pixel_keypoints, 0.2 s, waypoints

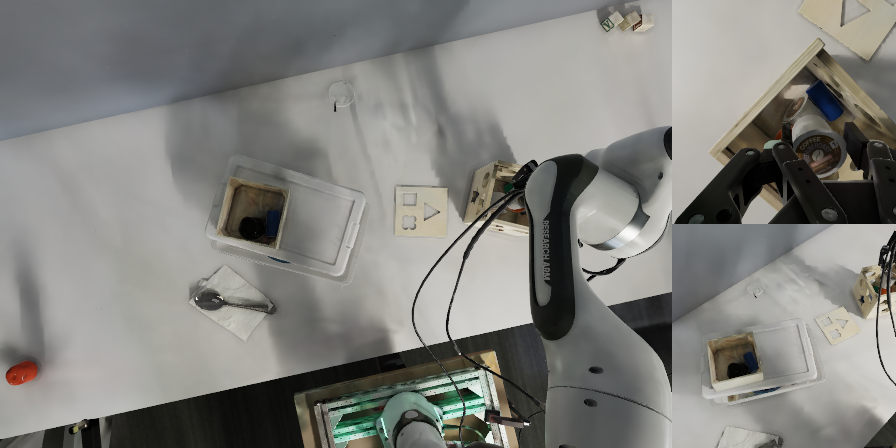R 400 -50 802, -12 12 99, -52 -85 4, 47. Camera 963, -1 -4 -100

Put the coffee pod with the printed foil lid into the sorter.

R712452536678476532672460529
